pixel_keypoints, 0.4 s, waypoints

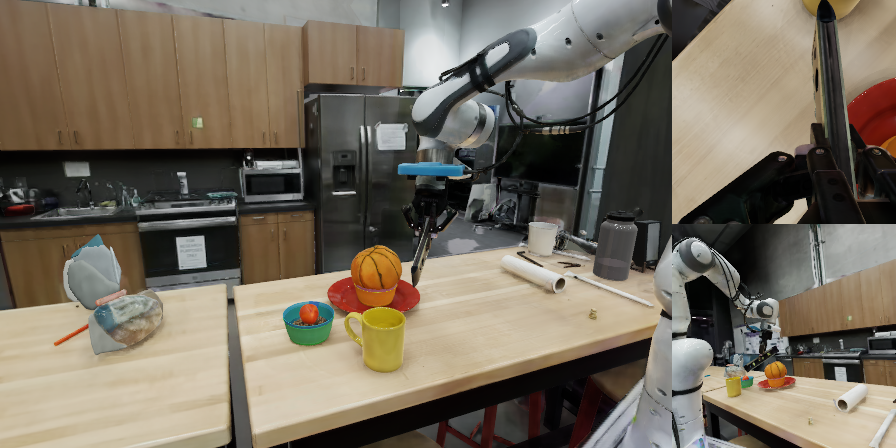R 209 45 816, -13 99 -5, -89 -10 44, 15. Camera 451, -1 -97 -24

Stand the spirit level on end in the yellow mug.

R562399263569487348559486341
